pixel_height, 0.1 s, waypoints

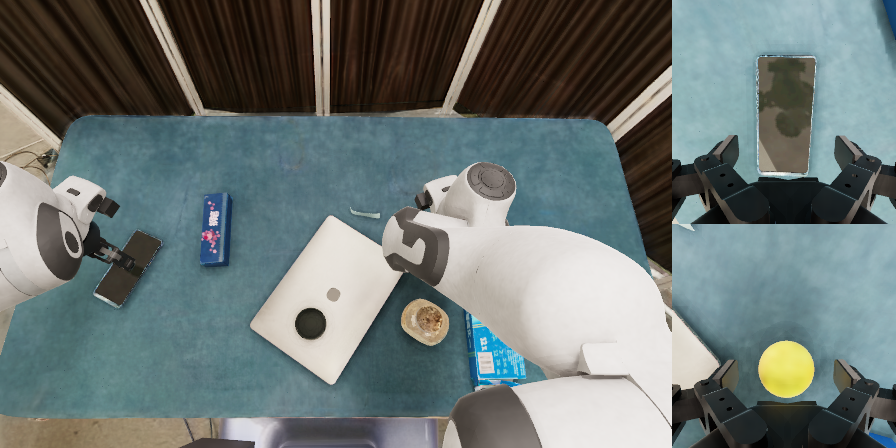R 222 843 268, 0 100 0, 95 0 32, 85. L -446 789 235, 0 100 0, 92 0 -40, 85. Camera 878, 1 93 36, 100 -1 0

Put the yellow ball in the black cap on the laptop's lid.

R436250036499500499457 L116259068499500500501
